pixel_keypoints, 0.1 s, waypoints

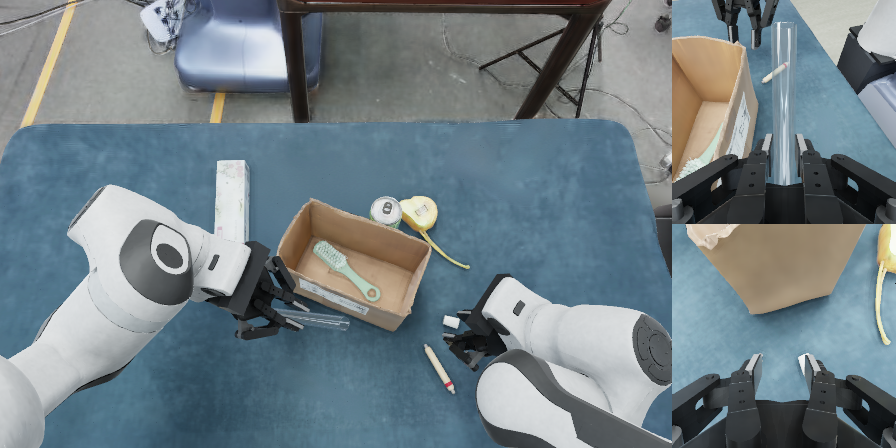R 210 177 763, -36 14 92, 62 -70 35, 39. L -65 141 695, 66 48 57, -32 87 -37, 19. Camera 873, 1 -39 -92

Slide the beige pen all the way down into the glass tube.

R670714471619738474646703476 L398588499456644504461626494
